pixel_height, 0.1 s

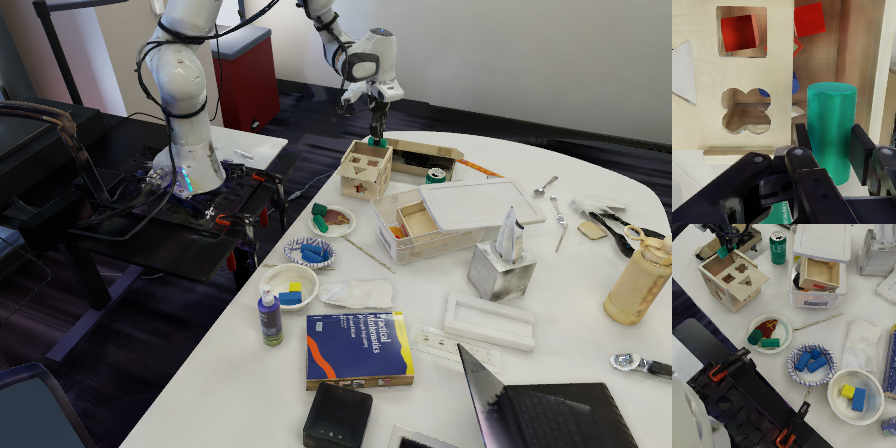R 137 796 1338, 2 100 0, 33 -1 95, 28. Camera 984, 0 65 76, 100 0 0

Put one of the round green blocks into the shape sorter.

R380139186500501503472
